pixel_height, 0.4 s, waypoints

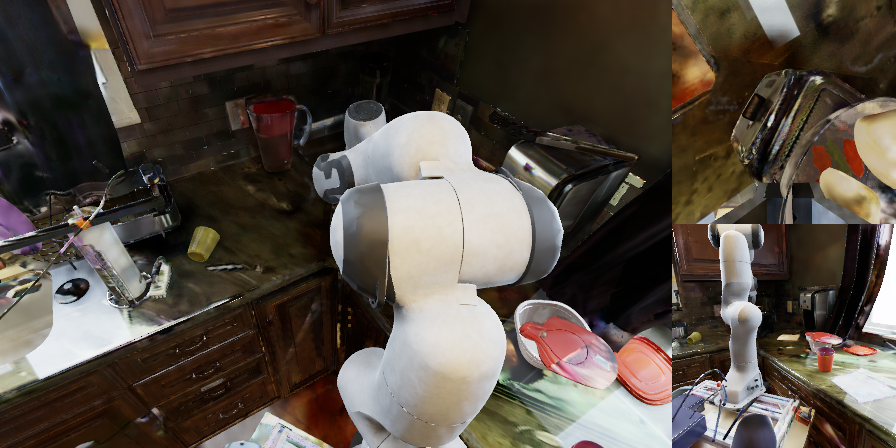R 81 607 751, 8 94 33, -1 -33 95, 4. Camera 846, 0 70 71, 100 -1 0

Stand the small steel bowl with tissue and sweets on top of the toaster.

R361190223502498506496
